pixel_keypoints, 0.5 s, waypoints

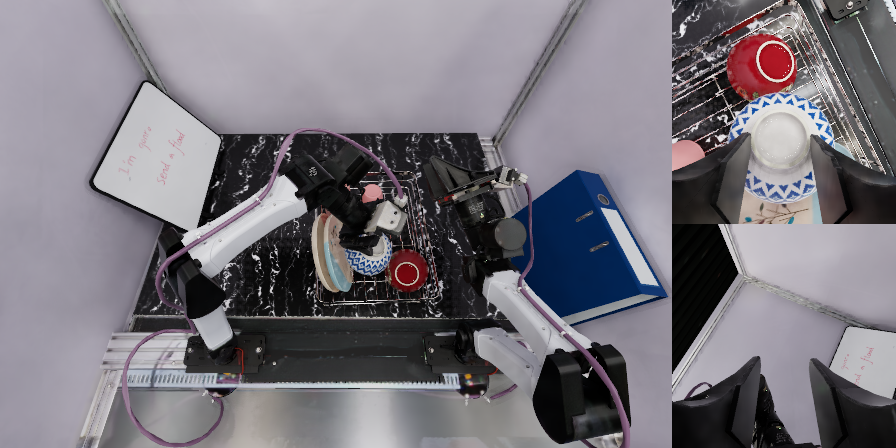R 200 -122 627, -37 -93 4, -4 6 100, 42. L 86 40 681, 70 57 43, -43 82 -39, 49. Camera 854, -1 -51 -86

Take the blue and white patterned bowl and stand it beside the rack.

R620492500602406505593416495 L486441475541475432542460414
